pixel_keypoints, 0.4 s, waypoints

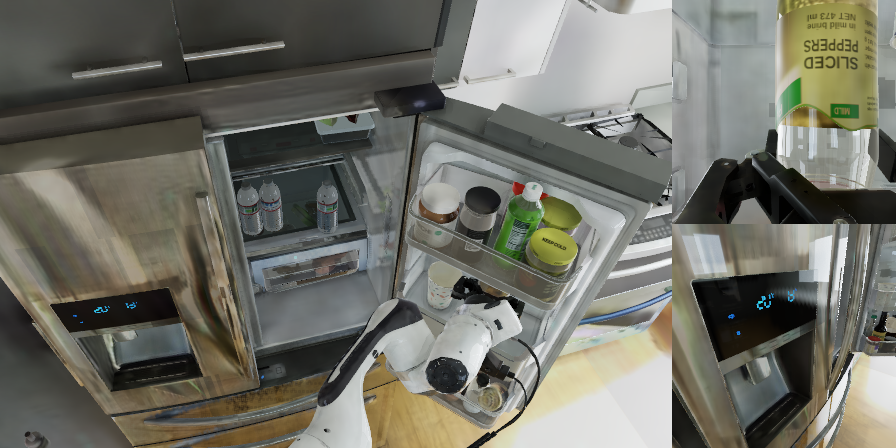R 349 133 1131, 49 -35 79, -85 -38 36, 72. Camera 1235, 0 -69 -73

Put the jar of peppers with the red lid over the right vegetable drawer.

R573651477606614484583599471
